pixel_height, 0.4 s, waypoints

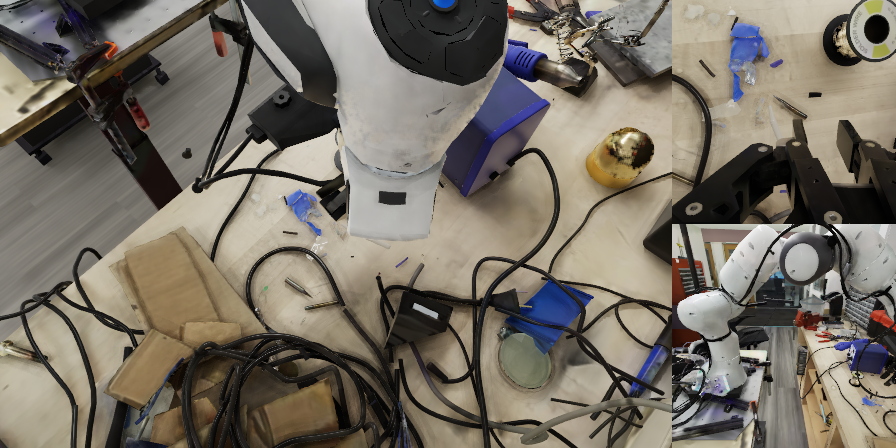R 38 469 282, -3 96 29, 75 -17 64, 29. Camera 555, 0 89 45, 100 0 0

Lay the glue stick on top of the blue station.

R367210066476468493501
